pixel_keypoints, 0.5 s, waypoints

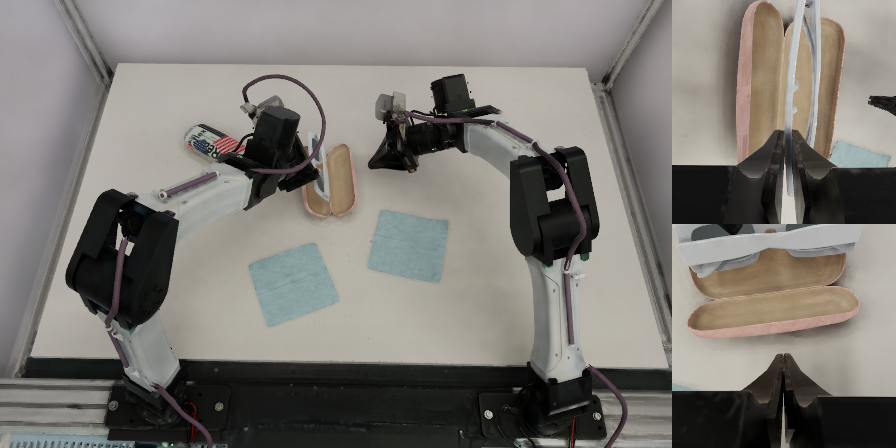R 71 -119 1060, -92 17 36, 4 -87 50, 0. L -46 -98 1031, 27 -24 93, 86 -38 -35, 4. Camera 938, -1 -49 -87

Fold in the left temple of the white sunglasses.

R593399523533424523534412523 L455451525482431523474437521
